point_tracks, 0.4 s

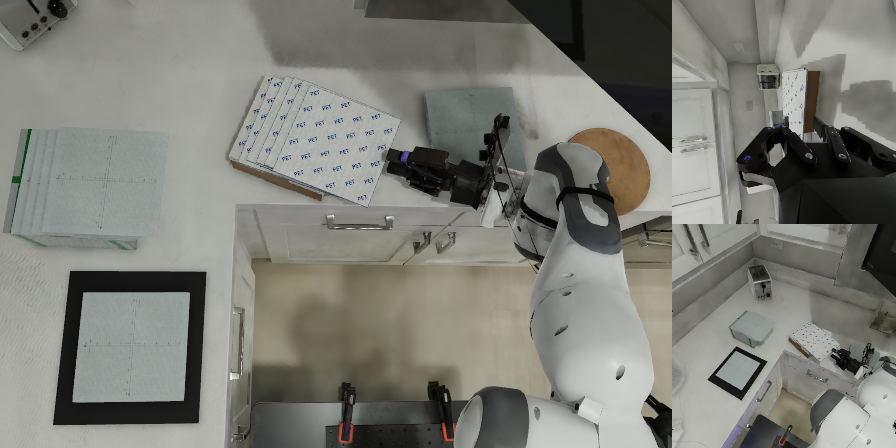R 101 -110 958, -93 -31 21, 10 32 94, 46. Camera 990, 6 -23 -97
0: (459.3, 181.4, 0.933)
1: (393.1, 153.4, 0.927)
2: (393.3, 169.5, 0.989)

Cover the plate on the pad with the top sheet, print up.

0: (451.9, 180.4, 0.935)
1: (385.7, 152.3, 0.932)
2: (387.3, 167.8, 0.994)
